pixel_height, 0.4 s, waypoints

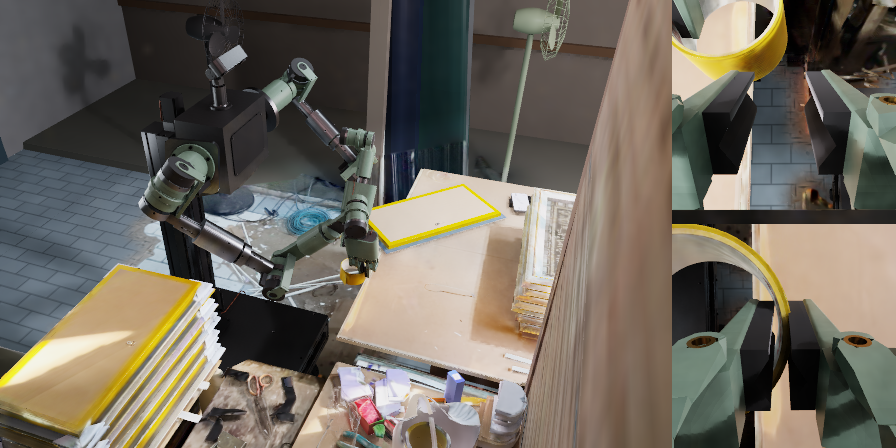R 88 1138 1408, 10 94 32, 94 1 -34, 6. L 42 1103 1503, -20 82 -54, -94 0 34, 25. Camera 1272, 0 56 83, 100 0 0

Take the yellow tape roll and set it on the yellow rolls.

R365271134500500500494 L356234165500500500501
